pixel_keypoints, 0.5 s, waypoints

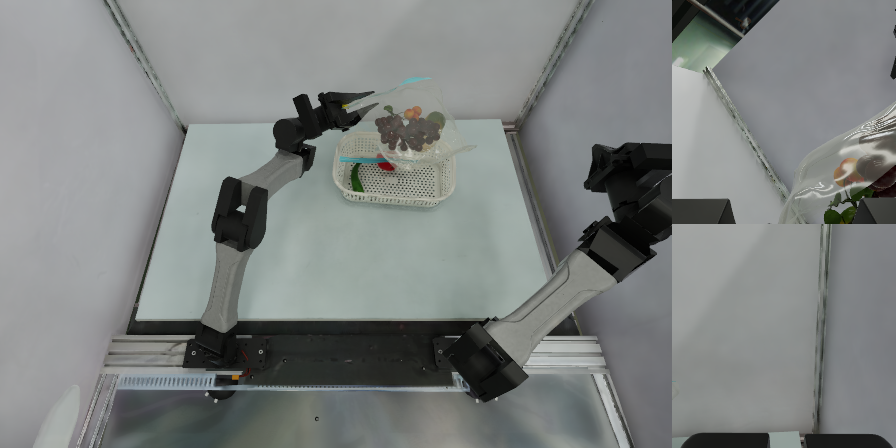R 470 -132 666, 7 -90 43, 100 5 -6, 0. L 81 -287 849, 86 -29 -43, 36 93 10, 22. Camera 955, -3 -50 -87

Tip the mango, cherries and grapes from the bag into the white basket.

R775478500 L490345533533315532530304538
